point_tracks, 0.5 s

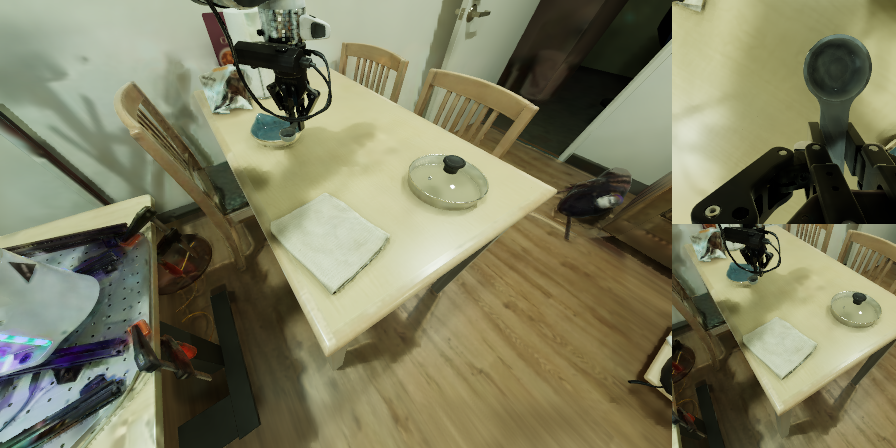R -103 -266 559, -1 62 78, -92 -32 24, 19. Camera 405, 0 -62 -78
0: (290.2, 69.5, 0.465)
1: (303.8, 125.2, 0.554)
2: (290.9, 122.2, 0.563)

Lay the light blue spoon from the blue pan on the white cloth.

0: (304.2, 111.4, 0.361)
1: (315.1, 169.9, 0.454)
2: (306.9, 167.6, 0.458)
